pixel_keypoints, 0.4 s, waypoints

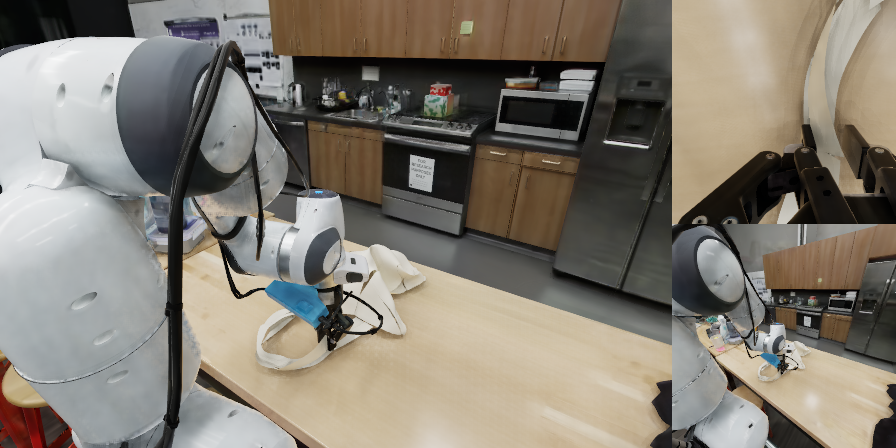R -19 250 833, 3 90 44, -71 -30 64, 27. Camera 617, -4 -90 -44

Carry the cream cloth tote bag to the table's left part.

R460593519467663528461657507
